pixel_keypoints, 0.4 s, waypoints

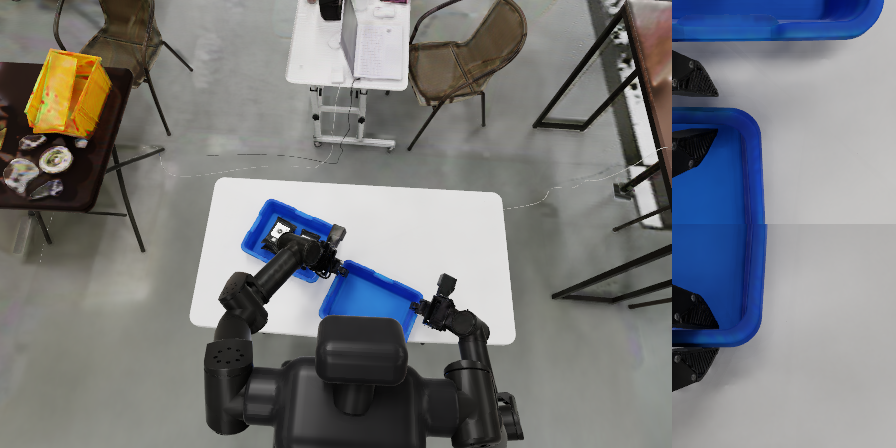R 289 302 1446, -10 15 98, 90 44 3, 16. L 15 175 1488, 27 30 91, 87 33 -37, 29. Camera 1507, 1 -37 -93

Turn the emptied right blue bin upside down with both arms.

R591629500578623500583628500 L496562504512576503498567505
